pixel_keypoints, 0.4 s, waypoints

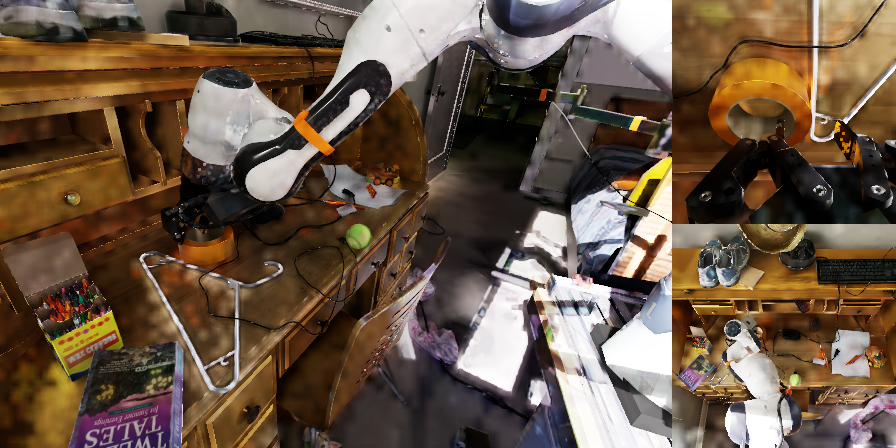R -299 20 684, -42 67 62, -52 38 -77, 51. Camera 445, 7 -87 -48

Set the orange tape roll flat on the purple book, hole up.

R360480555365527544339547555
